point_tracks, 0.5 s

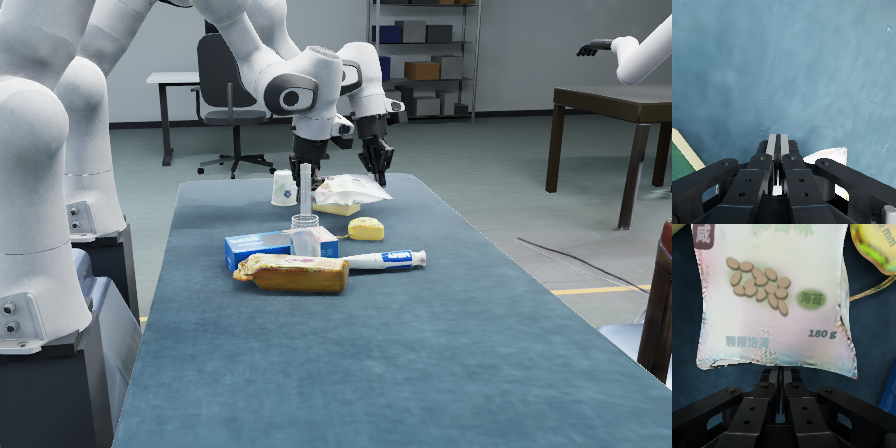R -76 -64 1445, -16 85 51, 50 51 -69, 1. L 108 -107 1579, 16 98 8, 50 -1 -87, 1. Camera 477, 0 -95 -30
0: (309.8, 147.1, 1.384)
1: (300.0, 193.2, 1.453)
2: (304.4, 197.9, 1.438)
10: (372.3, 131.8, 1.569)
11: (382.5, 180.2, 1.570)
12: (377.7, 180.8, 1.588)

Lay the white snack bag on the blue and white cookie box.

0: (281.5, 150.9, 1.311)
1: (275.7, 199.0, 1.383)
2: (278.9, 203.7, 1.368)
10: (355.8, 137.9, 1.475)
11: (363.7, 189.8, 1.472)
12: (359.9, 190.2, 1.491)
